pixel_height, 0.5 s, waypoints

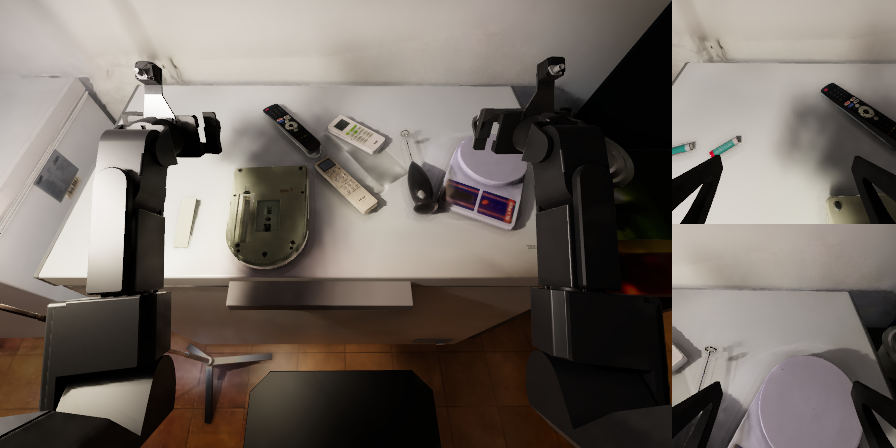R 310 379 440, 0 50 87, 100 -1 1, 99. L -269 385 435, -1 50 86, 100 1 0, 99. Base. Camera 530, 0 86 51, 100 0 0

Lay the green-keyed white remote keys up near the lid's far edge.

R503122151 L190126145500500500499 B525499499
